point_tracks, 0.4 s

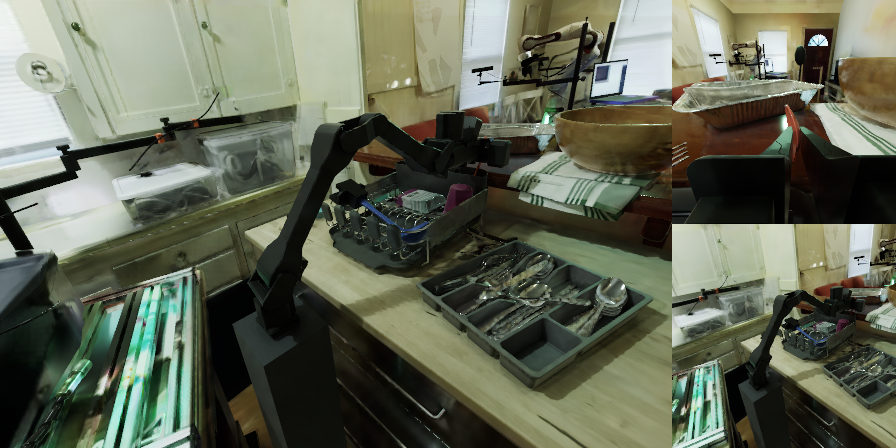R 399 -207 822, 78 -29 56, 62 28 -73, 5. Camera 442, -11 -90 -43
0: (459.7, 154.0, 0.755)
1: (480.0, 146.4, 0.831)
2: (489.0, 147.3, 0.813)

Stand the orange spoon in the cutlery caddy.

0: (458.4, 160.9, 0.762)
1: (479.3, 152.7, 0.836)
2: (486.8, 153.6, 0.821)
